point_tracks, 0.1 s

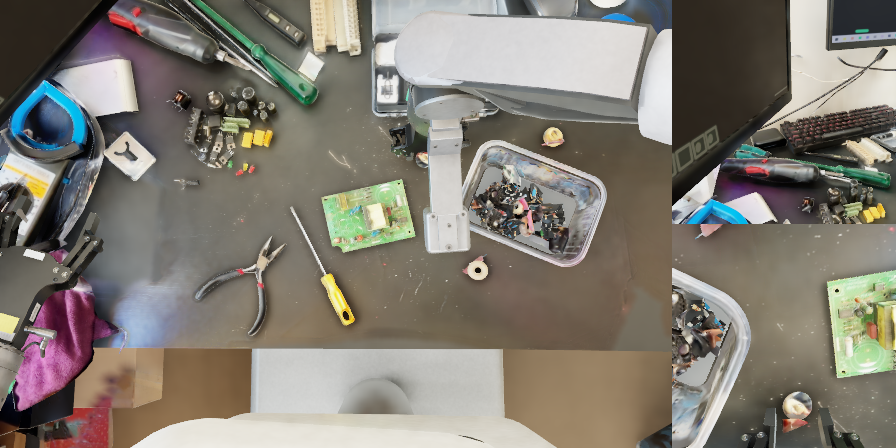R 109 -89 847, 6 15 99, -100 4 6, 32. L -292 -6 727, 26 -88 38, 96 25 -8, 70. Camera 855, -6 -15 -99
0: (433.7, 121.7, 0.728)
1: (447.6, 149.4, 0.845)
2: (404.8, 151.4, 0.848)
10: (4.3, 326.1, 0.681)
11: (96.3, 228.7, 0.724)
12: (15.5, 207.0, 0.731)

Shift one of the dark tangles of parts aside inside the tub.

0: (439.0, 112.7, 0.695)
1: (452.8, 142.9, 0.812)
2: (408.2, 145.0, 0.815)
